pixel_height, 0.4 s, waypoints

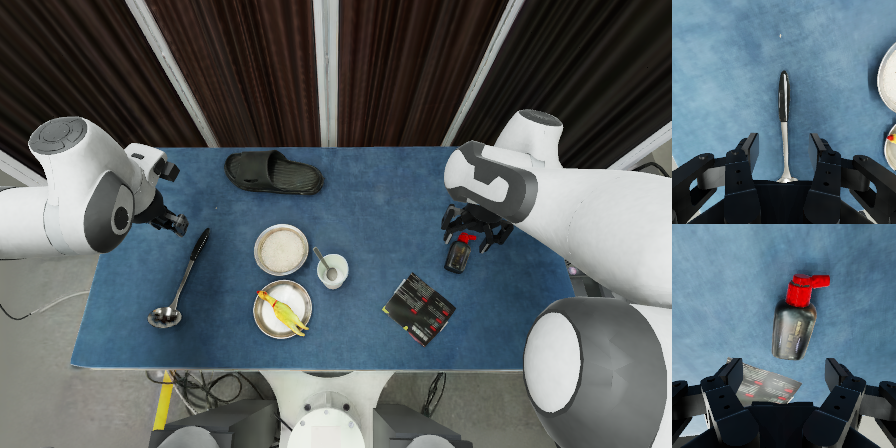R 295 797 269, -12 93 -35, 96 2 -27, 72. L -353 714 278, 0 100 0, 95 0 -31, 45. Camera 893, 0 93 37, 100 0 0

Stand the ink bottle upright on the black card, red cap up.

R471234092494510500501 L169227179500500500501
